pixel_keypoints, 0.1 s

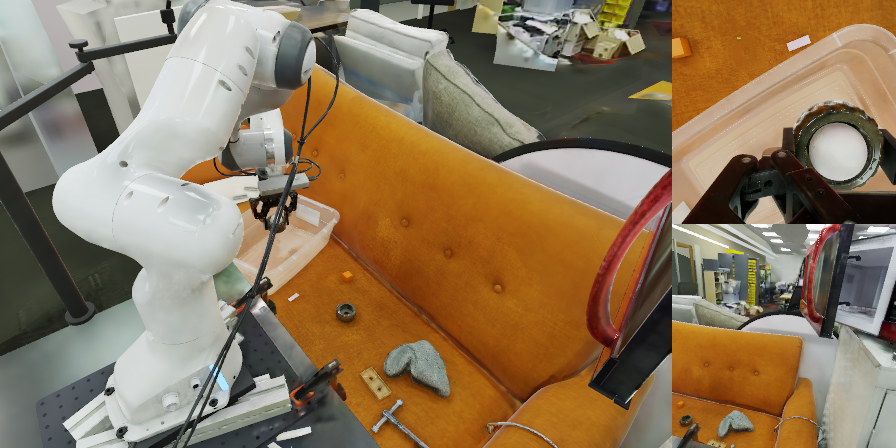R -178 -1 1269, 1 87 50, -91 21 -35, 61. Camera 1030, 0 -78 -63

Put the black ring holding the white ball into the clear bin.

R434451541444501534432506545
